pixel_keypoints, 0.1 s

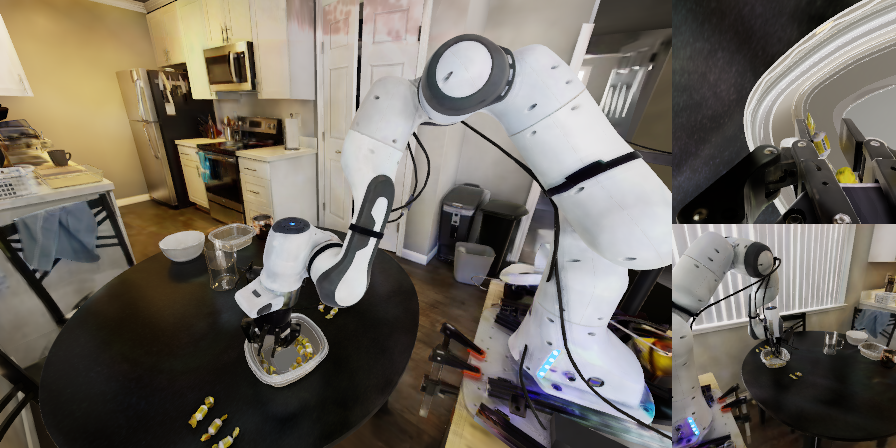R -166 307 653, -24 89 38, 97 20 14, 28. Camera 578, 0 -91 -41

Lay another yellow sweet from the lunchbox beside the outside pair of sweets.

R439636505420691503442695505
